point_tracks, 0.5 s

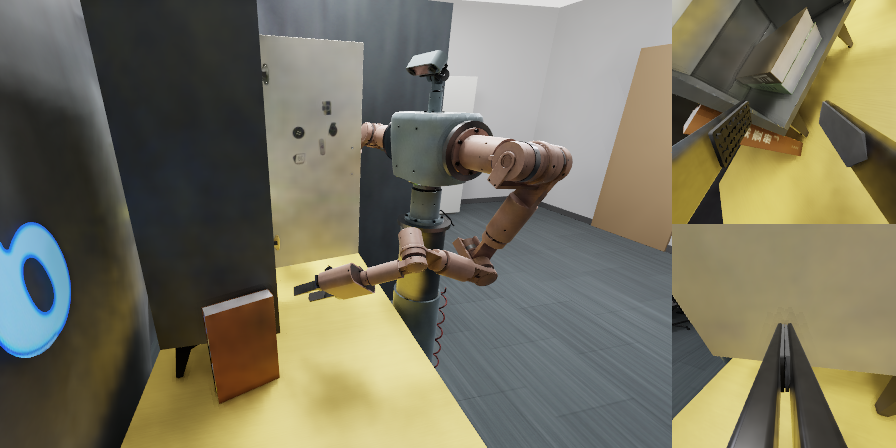R -76 35 1336, 50 49 -72, -86 18 -47, 0. L -86 198 928, -86 30 40, 50 40 77, 68. Camera 722, 0 -94 -34
0: (304.8, 218.6, 1.422)
1: (319.5, 232.1, 1.341)
2: (315.2, 233.1, 1.331)
10: (342.7, 284.0, 0.880)
11: (314.3, 297.2, 0.962)
12: (296.7, 290.0, 0.894)

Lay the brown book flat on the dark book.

0: (304.8, 218.7, 1.422)
1: (319.5, 232.2, 1.341)
2: (315.2, 233.2, 1.331)
10: (333.0, 280.9, 0.783)
11: (304.3, 294.8, 0.873)
12: (285.0, 307.1, 0.780)
